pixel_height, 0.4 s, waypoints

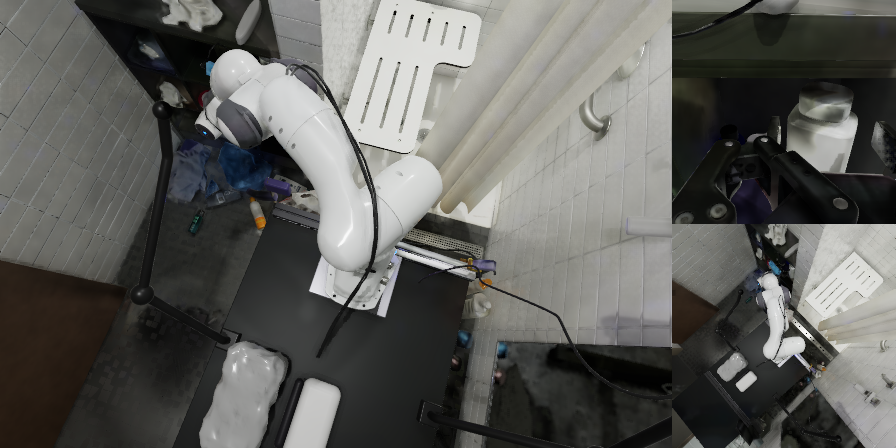R -283 1016 897, 34 24 91, 94 1 -35, 71. Camera 1390, 0 95 30, 100 0 0

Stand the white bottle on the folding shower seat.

R267056360498511499498
